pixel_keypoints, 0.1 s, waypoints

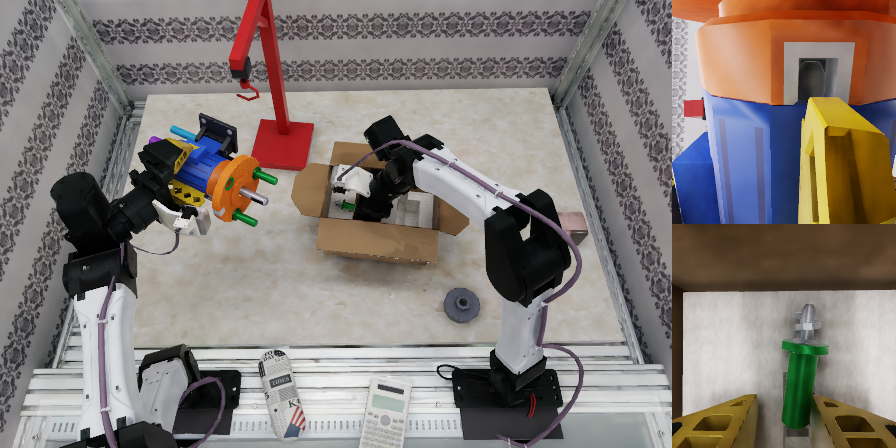R 48 -30 989, -45 37 81, 16 -86 48, 25. L -238 -90 775, 59 -63 51, -5 60 80, 86. Camera 956, -2 -49 -87

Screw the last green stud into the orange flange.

R563441514520486500523456502 L297486501360438481352398522
